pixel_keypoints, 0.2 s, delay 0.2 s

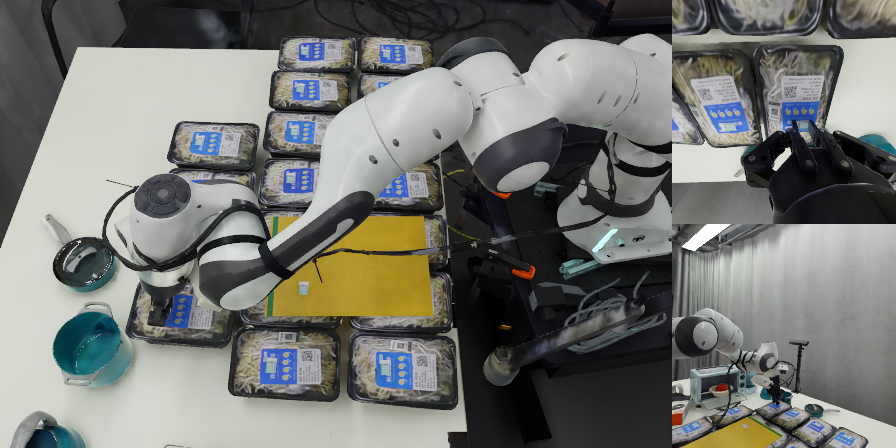R -298 148 1031, -22 54 81, -5 83 -56, 25. Camera 1036, 0 -55 -84

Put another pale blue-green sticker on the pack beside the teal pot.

R329577503332615497329631511
